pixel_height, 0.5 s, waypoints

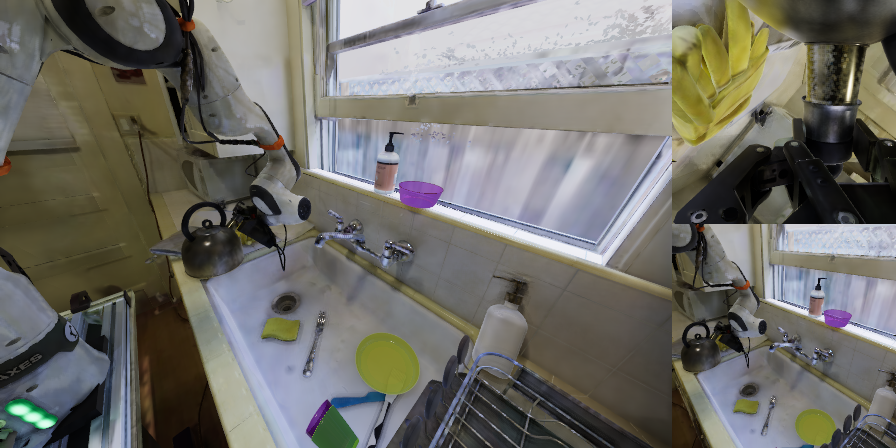R -365 358 745, -81 31 49, -52 -77 -38, 39. Camera 499, 1 46 89, 100 -1 0

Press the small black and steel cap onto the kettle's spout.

R239218133500504499461
